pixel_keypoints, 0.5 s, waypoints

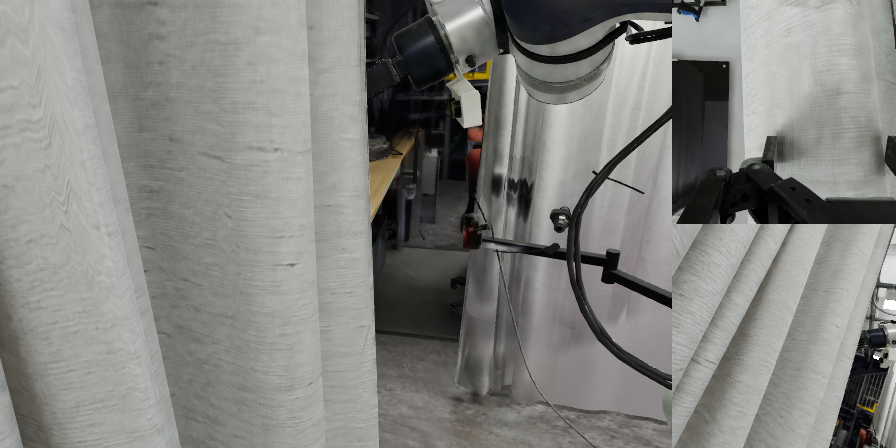R -17 -149 637, -87 41 25, -13 30 -94, 80. Camera 718, 0 -95 -32

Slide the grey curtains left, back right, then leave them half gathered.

R585259496506323503495334490
